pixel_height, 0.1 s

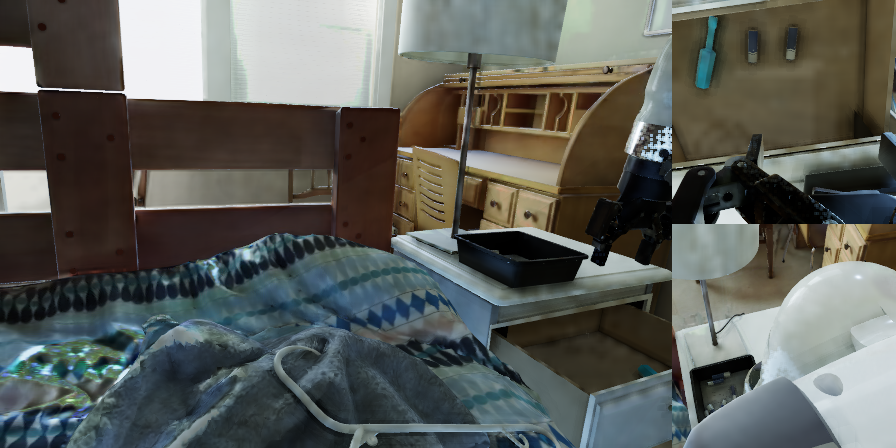R 458 223 683, -7 99 11, -96 -4 -28, 86. Camera 359, 1 25 97, 100 -4 0

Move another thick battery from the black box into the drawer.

R596240168501499501499
